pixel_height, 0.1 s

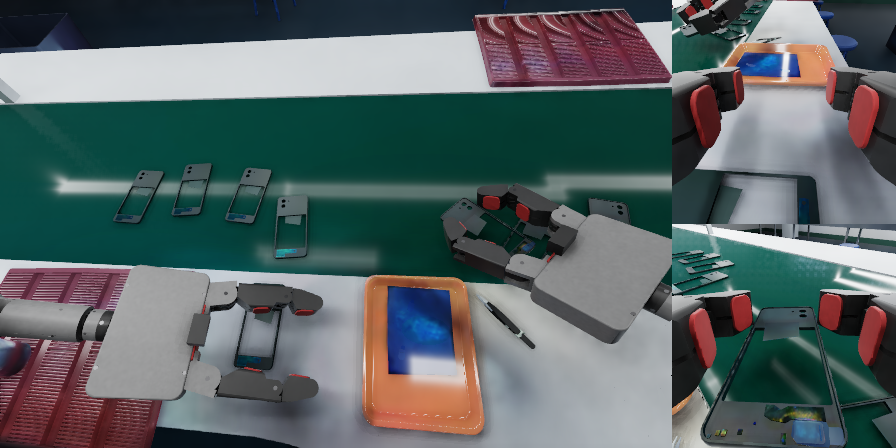R 202 547 325, -63 32 70, 75 1 67, 52. L -96 538 82, 92 39 -4, -6 3 -100, 106. Camera 615, -8 87 49, 100 10 0

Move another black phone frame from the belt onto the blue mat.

R465210072500500500489 L310344076
